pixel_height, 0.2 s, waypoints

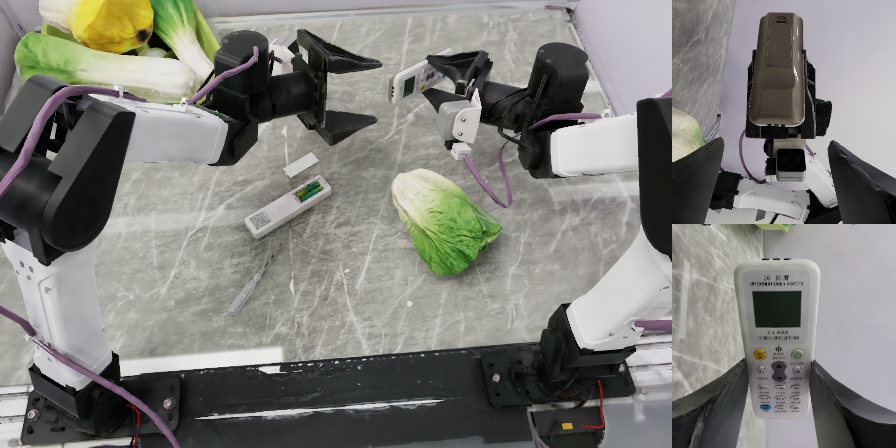R 141 546 552, -91 11 40, 1 -95 30, 49. L 46 533 513, 89 16 42, 3 -95 30, 86. Camera 715, 0 87 49, 100 0 0

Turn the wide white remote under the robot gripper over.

R430080166499501500486 L367091183500500499501
